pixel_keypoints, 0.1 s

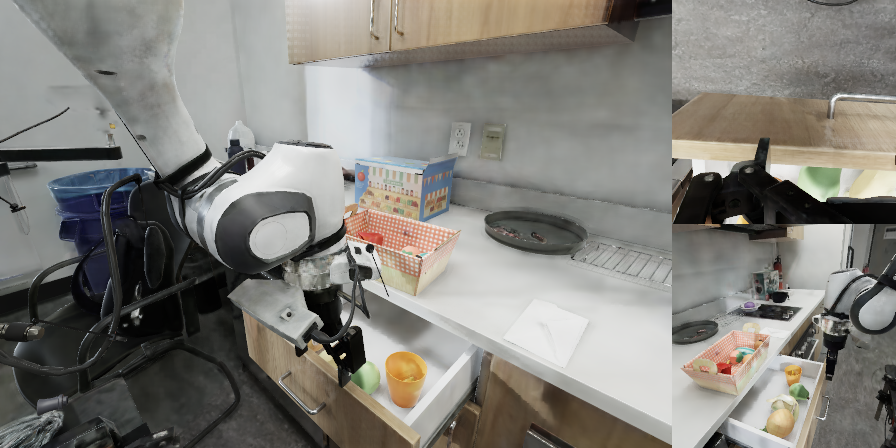R -21 225 515, 4 93 37, -74 -22 63, 88. Camera 587, -2 -93 -36

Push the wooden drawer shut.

R456655480488778484442718490
